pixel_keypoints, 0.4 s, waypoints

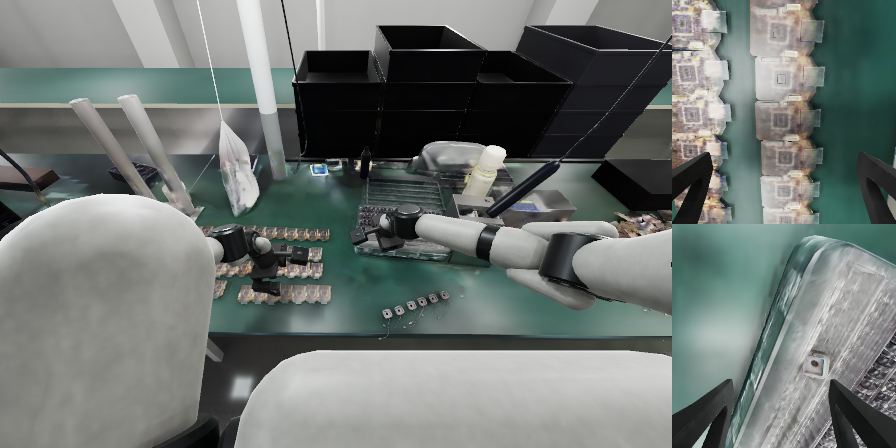R 149 55 790, 2 46 89, -24 -86 45, 57. L -156 151 701, 21 68 70, -2 72 -69, 89. Base. Camera 694, 0 -69 -72

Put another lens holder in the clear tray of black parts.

R558559391558615365543575398 L426542500441608500447557500
